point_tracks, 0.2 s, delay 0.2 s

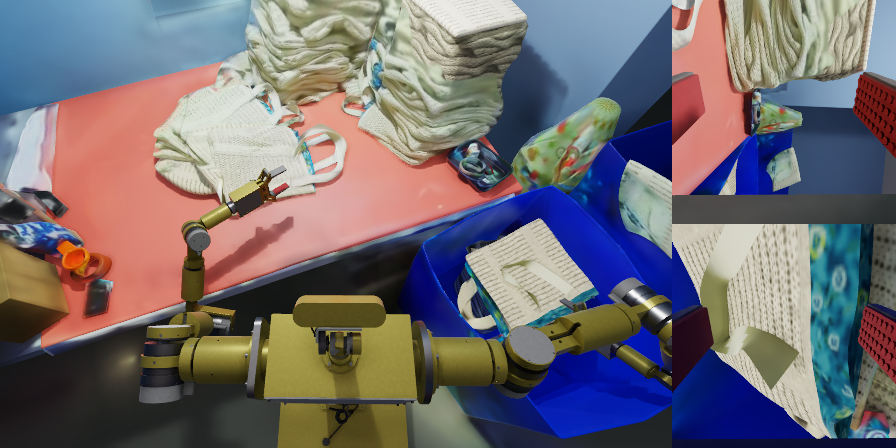R 806 307 1274, -25 -34 90, 22 89 40, 82. L -169 -161 1211, 79 -52 33, 1 -52 -85, 82. Camera 1192, -2 -47 -88
0: (592.3, 330.9, 1.165)
1: (562.3, 298.7, 1.253)
2: (561.5, 321.3, 1.294)
10: (255.7, 194.1, 1.172)
11: (284.4, 166.8, 1.168)
12: (287.8, 185.8, 1.255)

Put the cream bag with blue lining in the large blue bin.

0: (597.2, 329.5, 1.143)
1: (566.5, 296.7, 1.231)
2: (565.3, 319.9, 1.272)
10: (255.7, 194.1, 1.172)
11: (284.5, 166.7, 1.168)
12: (287.8, 185.9, 1.255)
